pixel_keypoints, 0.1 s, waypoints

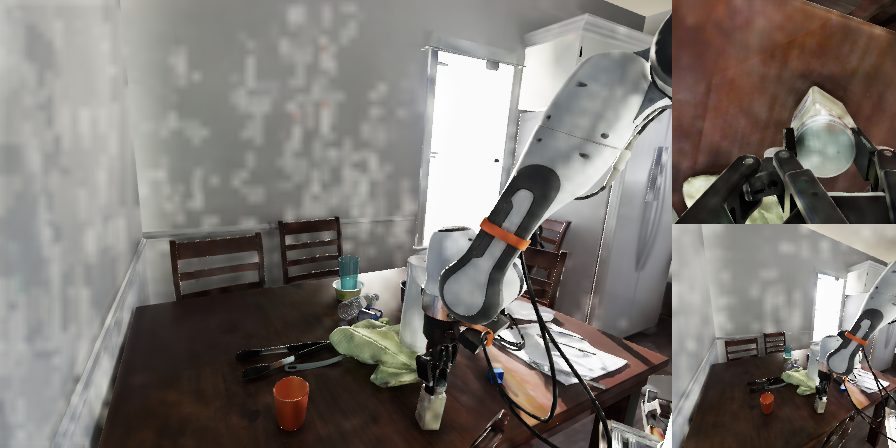R 215 345 704, -2 98 20, -74 12 -66, 44. Camera 572, 3 -98 -20

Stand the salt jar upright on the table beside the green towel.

R600659515598730496592738533
